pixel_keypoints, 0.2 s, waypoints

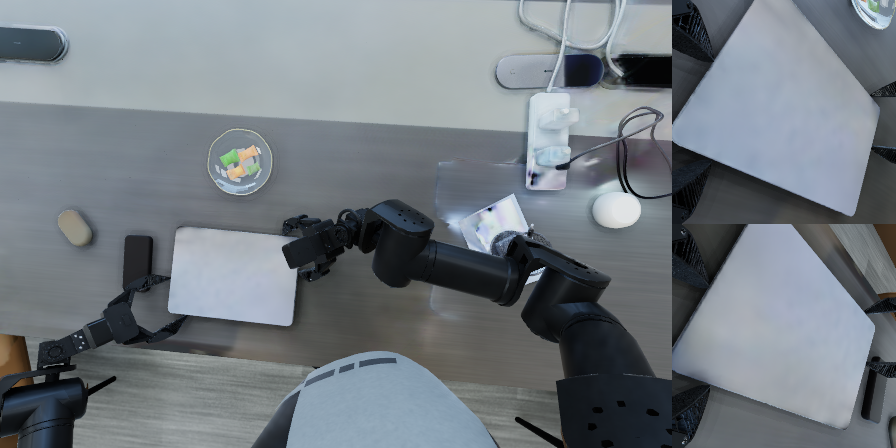R -111 72 795, -61 26 75, -38 -93 1, 92. L -378 176 809, 66 -29 69, 40 92 -1, 92. Camera 787, -6 3 -100

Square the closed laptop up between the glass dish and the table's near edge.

R480529494459576493442512491 L297641503359638502341575502
